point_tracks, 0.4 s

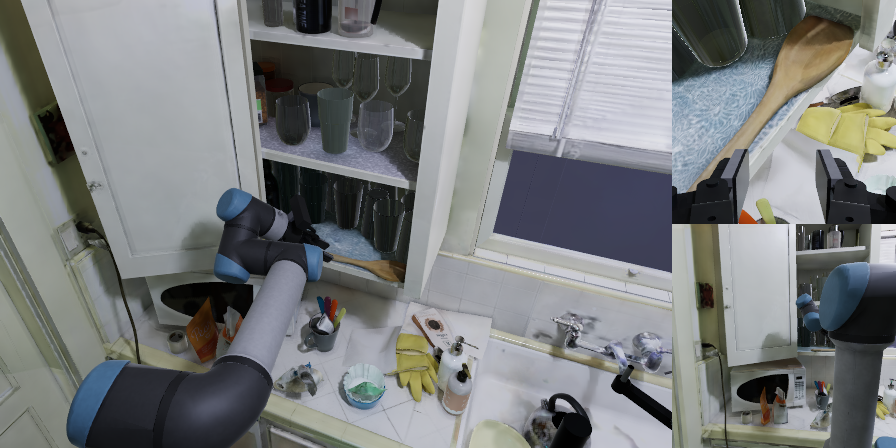R -29 67 1170, 68 38 63, 24 69 -68, 36. Camera 1192, 1 -81 -58
0: (289.1, 233.1, 1.095)
1: (321.9, 242.7, 1.190)
2: (326.9, 259.0, 1.151)

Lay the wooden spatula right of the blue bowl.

0: (302.4, 227.3, 1.112)
1: (336.3, 239.9, 1.198)
2: (338.5, 256.6, 1.159)
